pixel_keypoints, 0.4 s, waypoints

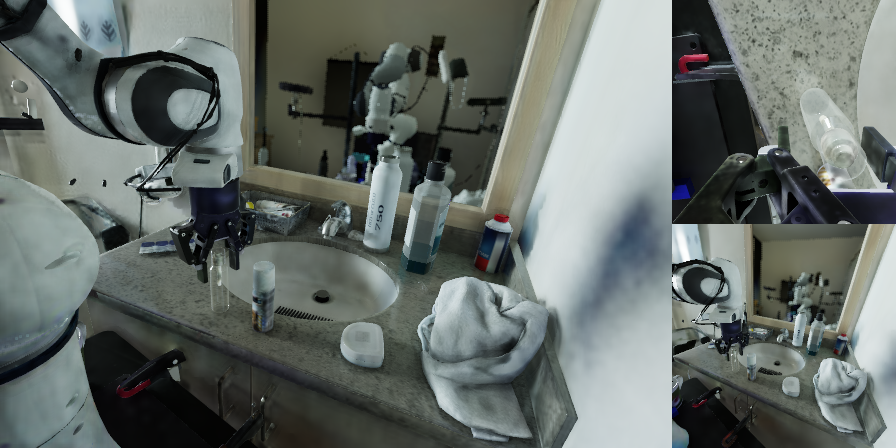R -201 79 565, -9 92 38, 64 -24 73, 56. Camera 389, 10 -92 -38

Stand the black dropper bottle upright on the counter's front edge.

R381378498363491492403476503
